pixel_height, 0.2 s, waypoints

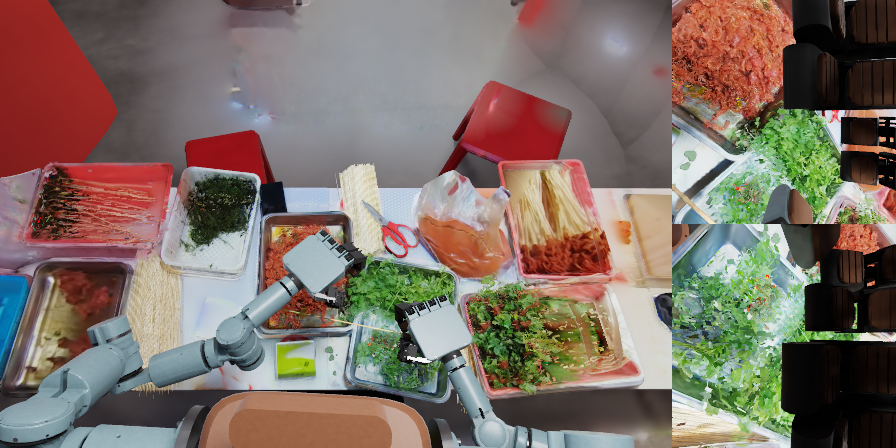R 163 1069 274, -18 98 0, -3 0 -100, 0, tips -72 -84 97, -67 -95 101, -40 -88 81, -14 -82 62, 6 -92 53. L 30 1008 368, 13 99 -7, 44 1 90, 38, tips -73 78 105, -76 125 112, -53 137 111, -12 82 60, 8 92 53. Camera 1273, 1 89 45, 100 -1 0

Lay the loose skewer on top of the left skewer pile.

R402328208501498500500t500500500i500500500m500500500r500500500l500500500 L345280265500500500502t500500500i500500500m500499500r500500500l500500500
